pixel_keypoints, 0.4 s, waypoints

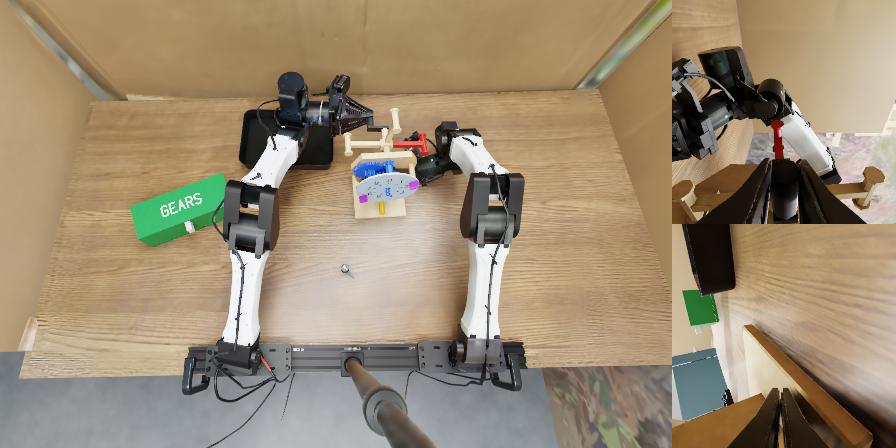R 148 -130 965, -86 21 46, 50 25 83, 0. L 74 -253 810, 100 7 -4, -2 -32 -95, 17. Camera 893, -1 -33 -94

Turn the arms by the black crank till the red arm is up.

R592421518550440519555446525 L484344525534342530533354520
